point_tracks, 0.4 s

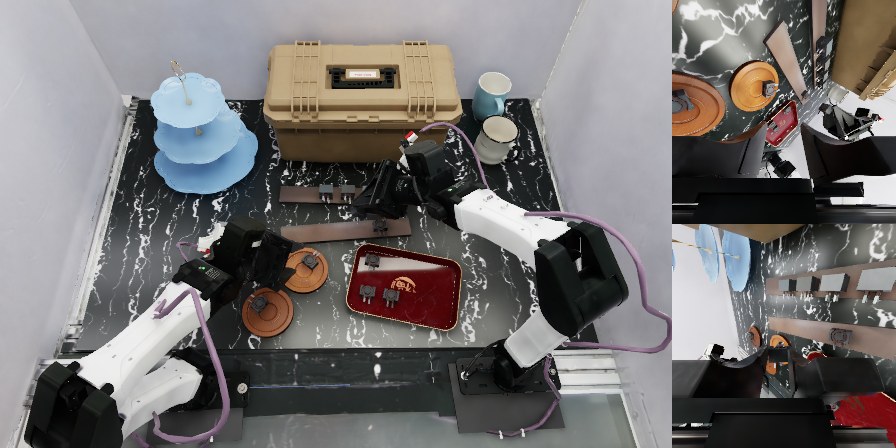R 60 -45 962, -64 -10 76, 70 33 64, 31. L -90 66 914, 31 -16 94, 32 -91 -27, 54. Camera 946, 0 -49 -87
0: (407.2, 207.2, 0.871)
1: (356.1, 198.7, 0.946)
2: (371.9, 207.2, 0.978)
10: (264.1, 272.6, 0.801)
11: (296.9, 240.4, 0.904)
12: (286.1, 273.0, 0.923)

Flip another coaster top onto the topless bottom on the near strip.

0: (403.6, 209.4, 0.871)
1: (369.1, 207.1, 0.977)
2: (385.5, 209.4, 0.990)
10: (264.8, 283.5, 0.797)
11: (281.1, 262.2, 0.918)
12: (262.2, 294.2, 0.914)
